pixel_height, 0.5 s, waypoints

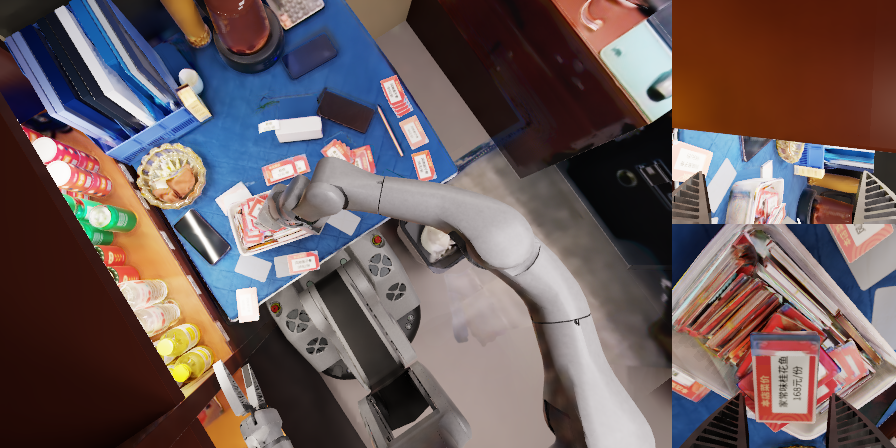R -180 958 124, -41 91 7, -43 -13 -89, 66. L -227 859 -244, -52 39 76, -23 -92 31, 119. Camera 1080, 0 100 9, 100 0 0

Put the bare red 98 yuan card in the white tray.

R339187115515544496491
